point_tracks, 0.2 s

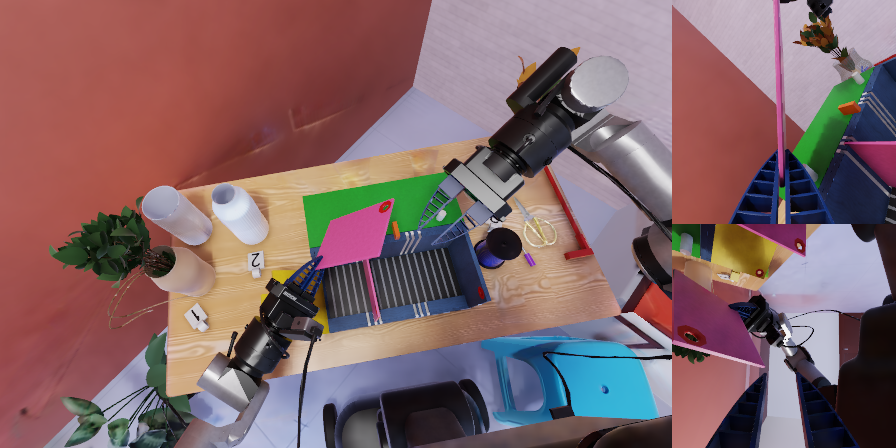R 157 14 532, -67 70 26, 65 72 -27, 29. L -35 78 653, 56 -80 20, 67 58 47, 5. Camera 895, -5 -37 -93
0: (487.5, 179.1, 0.501)
1: (420.0, 221.6, 0.539)
2: (441.3, 242.9, 0.526)
10: (284.2, 312.8, 0.628)
11: (323.1, 265.4, 0.659)
12: (314.7, 259.0, 0.647)

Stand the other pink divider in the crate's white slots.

0: (487.5, 179.1, 0.501)
1: (419.7, 221.3, 0.539)
2: (441.6, 243.2, 0.526)
10: (287.5, 315.0, 0.630)
11: (326.6, 267.6, 0.653)
12: (319.5, 262.3, 0.645)
